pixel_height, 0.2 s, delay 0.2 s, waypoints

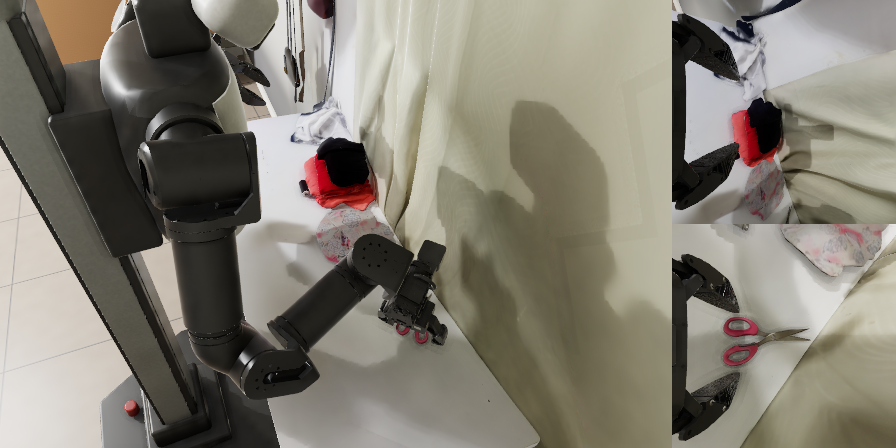R 166 931 607, 15 95 27, 88 -1 -48, 89. L -186 699 1223, 81 59 -1, -2 1 -100, 92. Camera 931, 0 70 71, 100 0 0

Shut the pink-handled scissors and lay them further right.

R413332006500500500480
